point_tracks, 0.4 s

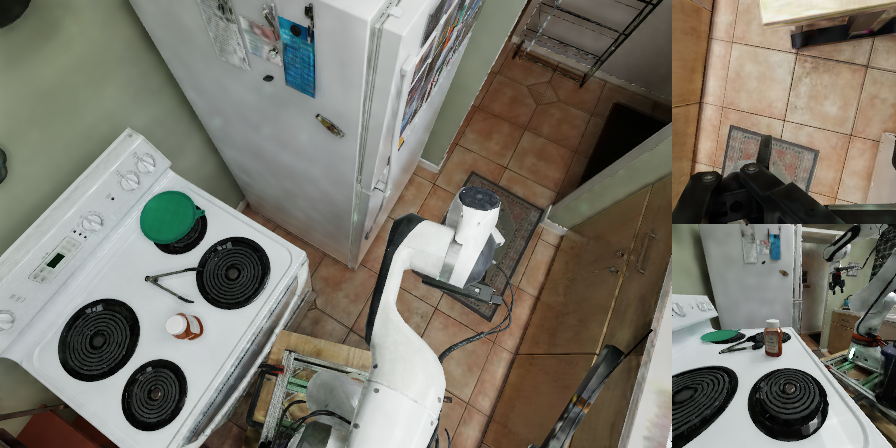R 283 153 893, 10 58 81, -92 -27 30, 80. Camera 1159, 0 -35 -94
0: (456.3, 261.2, 0.796)
1: (468.0, 290.8, 0.878)
2: (428.2, 278.3, 0.908)

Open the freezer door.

0: (427.9, 246.1, 0.792)
1: (440.1, 256.3, 0.900)
2: (407.6, 246.9, 0.918)
